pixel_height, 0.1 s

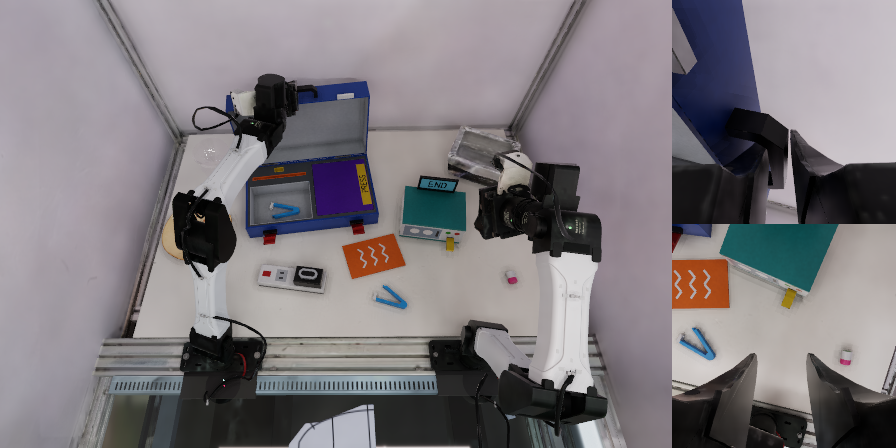R 300 678 398, -18 71 68, 97 0 25, 37. L -135 658 792, -6 29 96, -1 -96 28, 14. Camera 962, -2 86 50, 100 3 0

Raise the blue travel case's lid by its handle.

R489220285501500499501 L290085293497498500497
